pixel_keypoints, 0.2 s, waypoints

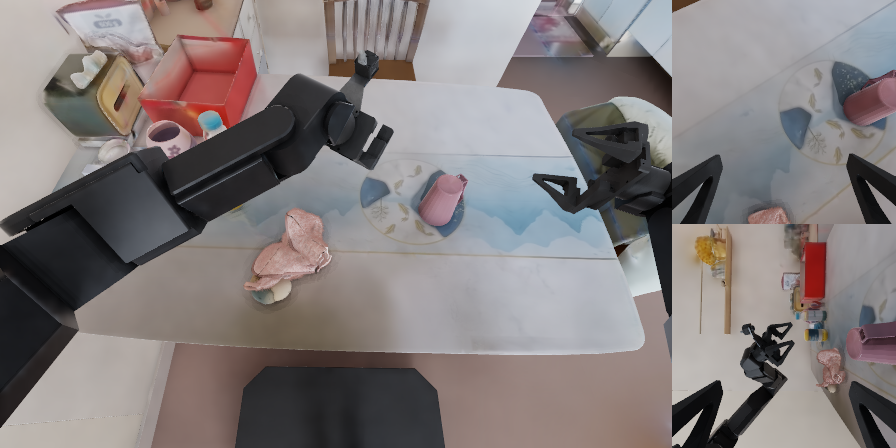R 359 -105 481, -90 -38 21, -1 50 86, 99. L 32 -148 520, 35 -4 94, 81 51 -28, 98. Base. Camera 573, 1 -50 -86

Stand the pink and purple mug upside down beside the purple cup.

R804442500749358495699438504 L473338490531389495472347493 B500500499
